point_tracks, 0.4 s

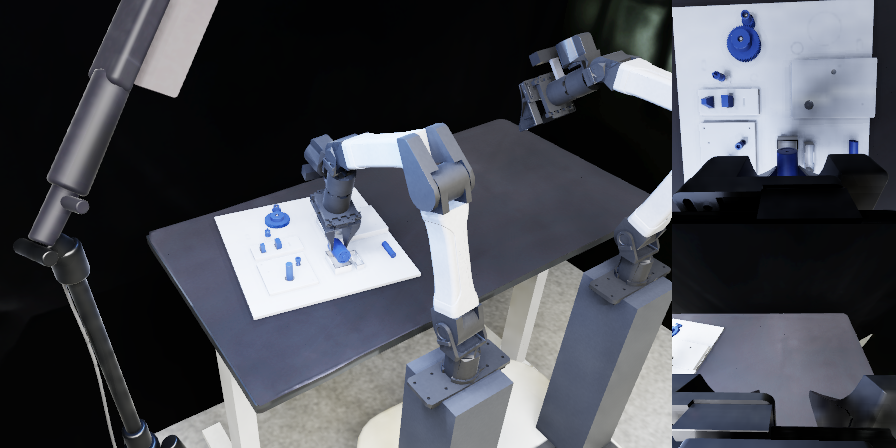R 472 -238 1446, -41 15 90, 84 -32 44, 74. L 5 46 1337, -12 62 78, 93 -21 31, 28. Camera 886, 0 -81 -58
0: (573.0, 108.0, 1.338)
1: (520.5, 128.9, 1.425)
2: (548.2, 119.2, 1.466)
10: (345.6, 210.1, 1.244)
11: (348.4, 242.3, 1.345)
12: (328.0, 247.2, 1.330)

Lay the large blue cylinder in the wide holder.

0: (573.0, 107.9, 1.338)
1: (520.5, 129.0, 1.425)
2: (548.2, 119.2, 1.466)
10: (344.4, 213.3, 1.250)
11: (341.9, 246.1, 1.347)
12: (333.5, 248.2, 1.341)
